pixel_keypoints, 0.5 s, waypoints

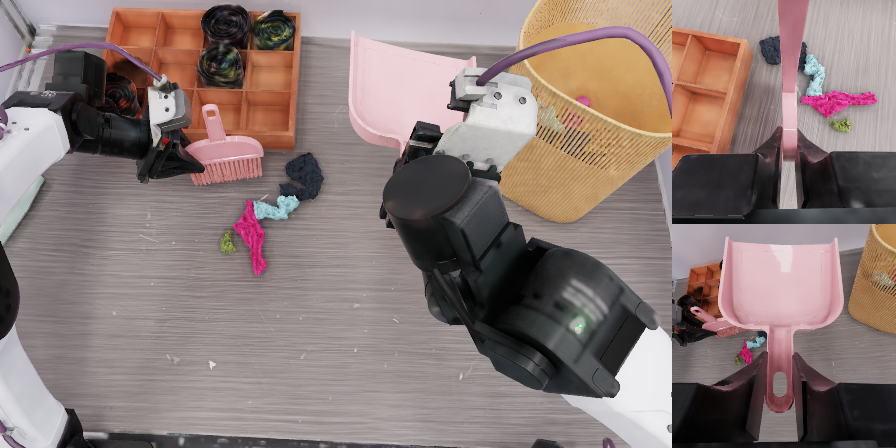R 78 -56 561, -3 -69 72, 97 14 18, 25. L -205 -93 857, 85 7 53, 18 90 -41, 9. Camera 863, 2 -40 -92

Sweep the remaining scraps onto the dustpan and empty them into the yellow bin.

R502704638485566626502568617 L287398519370421518368404514
